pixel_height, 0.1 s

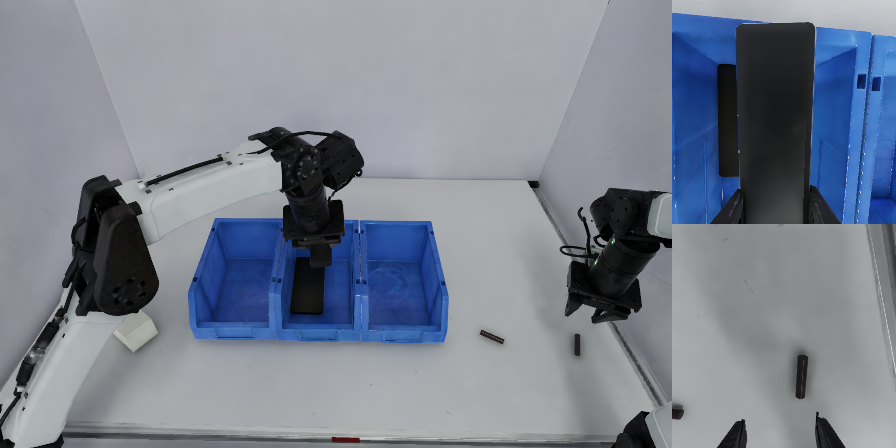R 438 596 445, 1 100 5, 92 2 -40, 41. L -27 524 550, 11 94 32, 99 -12 2, 38. Camera 675, 0 66 76, 100 0 0

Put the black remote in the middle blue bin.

R583321067494501502499 L325241158501502497490
